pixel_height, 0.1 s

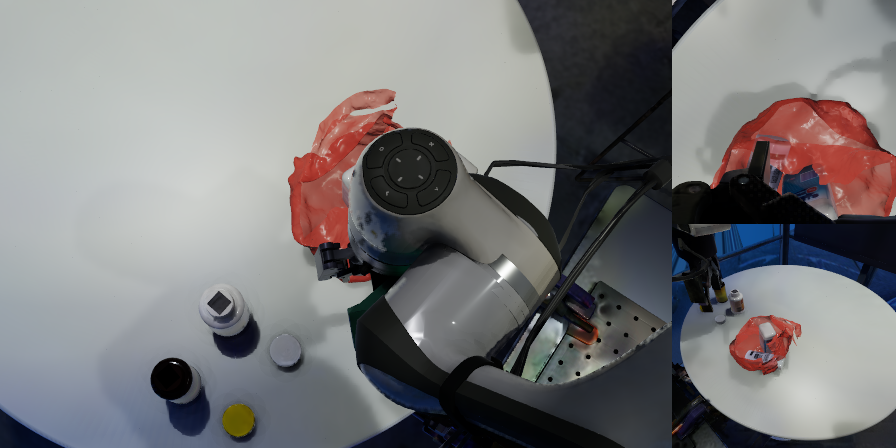R 54 989 207, 0 100 1, -99 0 -17, 88. Camera 1184, 0 97 25, 100 0 0

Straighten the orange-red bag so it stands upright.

R392273201500501500500
